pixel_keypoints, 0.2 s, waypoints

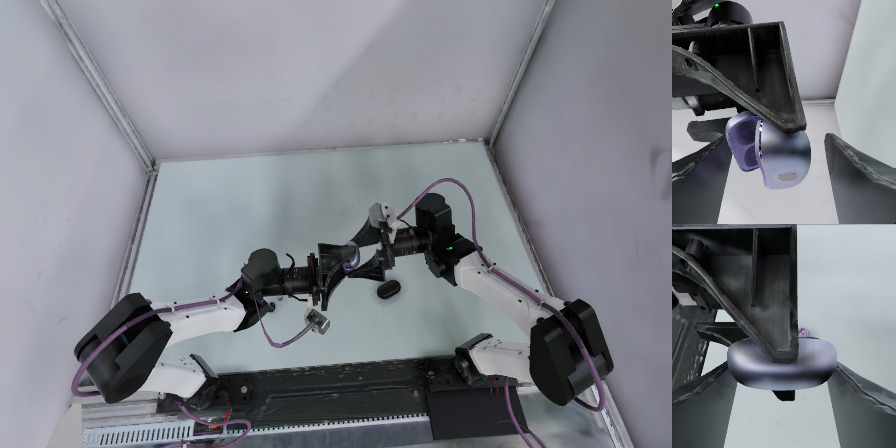R 32 75 827, -98 16 7, -9 -82 57, 64. L 30 80 823, 100 -7 4, 0 55 84, 67. Camera 956, -2 -56 -83

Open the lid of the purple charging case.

R570538500516563516514537488 L457561502511571511514537494
